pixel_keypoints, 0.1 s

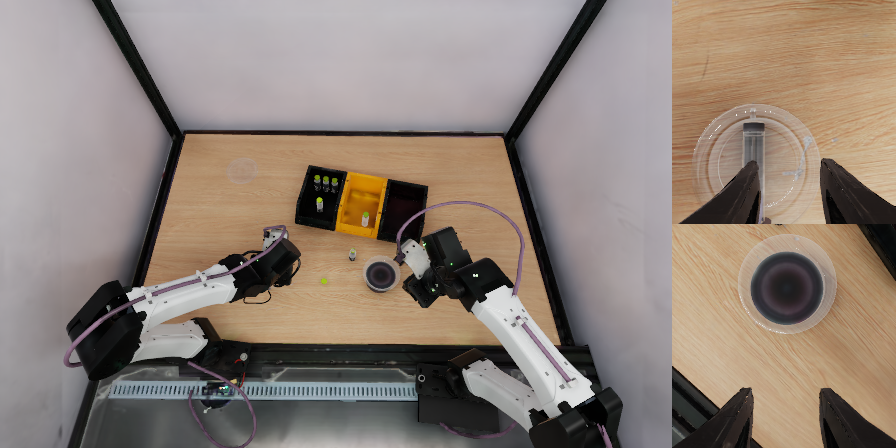R 177 136 853, -28 19 94, 73 -60 33, 36. L -149 102 968, 8 -9 99, 99 12 -7, 31. Camera 968, 0 -49 -87

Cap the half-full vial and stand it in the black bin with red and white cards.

R604584500567600499585575501 L448564490465566492449562491
